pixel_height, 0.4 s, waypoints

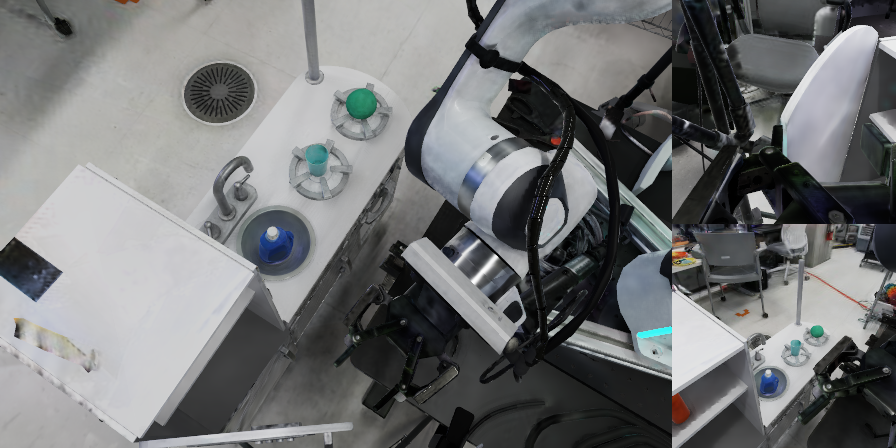R 29 677 50, -70 34 -63, -67 0 74, 63. Camera 1081, 0 94 35, 100 0 0

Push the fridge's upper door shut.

R329413386500500500499
